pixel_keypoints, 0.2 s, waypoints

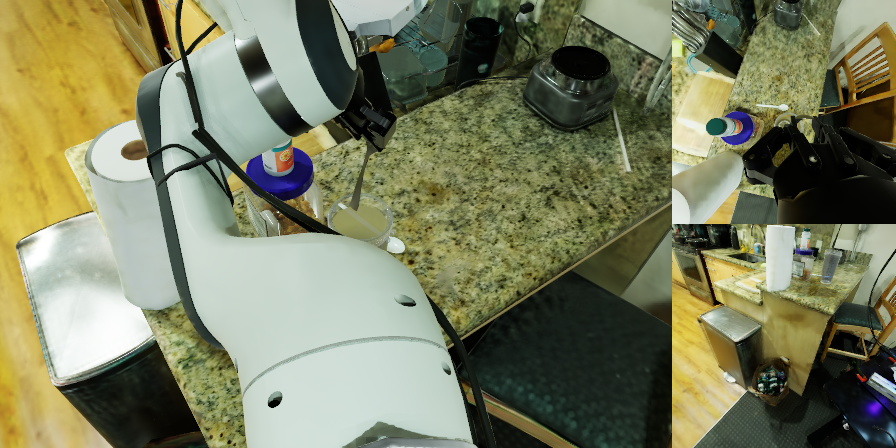R 43 -113 713, 39 32 86, 72 47 -50, 34. Camera 824, -1 -64 -77

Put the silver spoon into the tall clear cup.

R490337557518394540536405559
